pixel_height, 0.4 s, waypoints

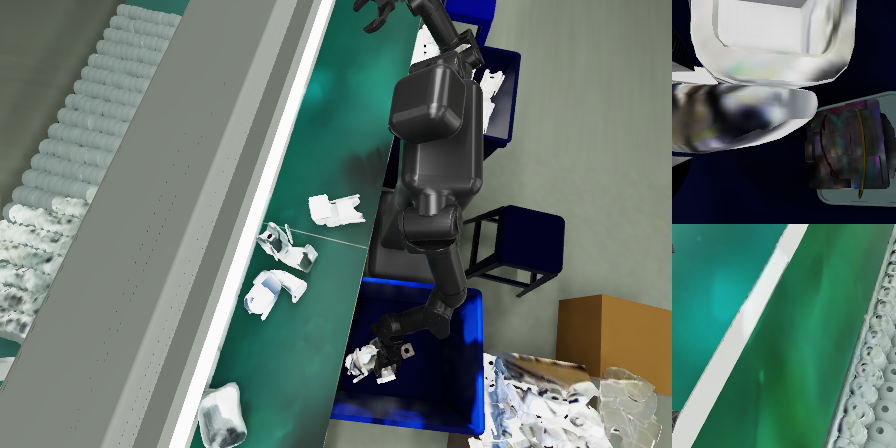R 74 988 1068, -77 58 -27, -34 -2 94, 94. L 209 1550 -163, 3 81 -58, 93 19 31, 58. Camera 1602, 0 96 30, 100 0 0

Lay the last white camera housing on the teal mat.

L387373052500500500447
